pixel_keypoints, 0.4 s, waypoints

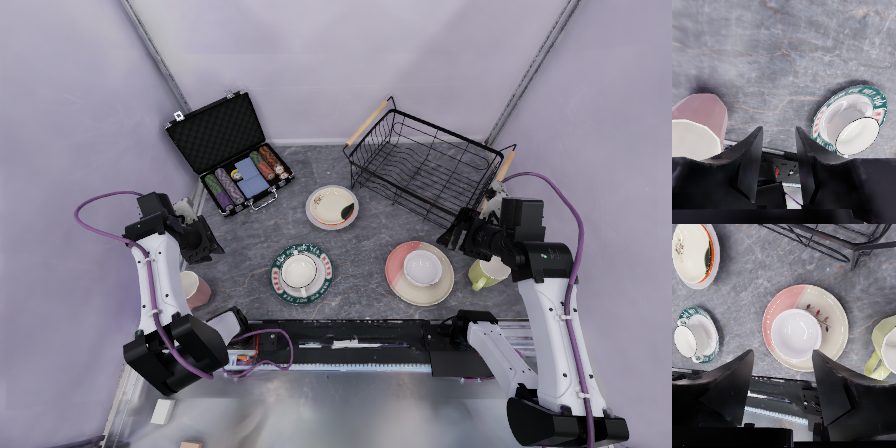R 292 45 700, -20 -18 96, 93 28 25, 64. L -334 79 768, 5 12 99, 88 -48 2, 33. Camera 851, -3 -49 -87

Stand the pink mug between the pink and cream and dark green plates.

R650547500601520499630534501 L340561458374561466352576455
